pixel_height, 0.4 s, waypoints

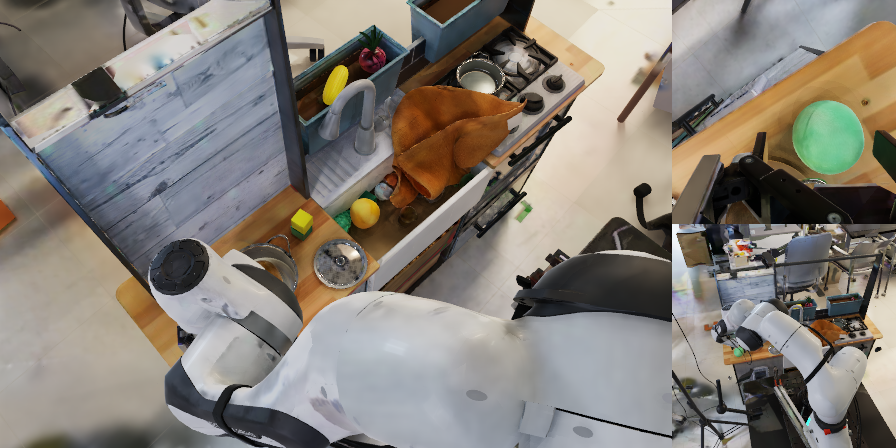R -165 890 227, 2 100 1, -98 2 -18, 86. Camera 944, 0 89 45, 100 0 0

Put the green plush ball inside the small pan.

R234345034500501502501
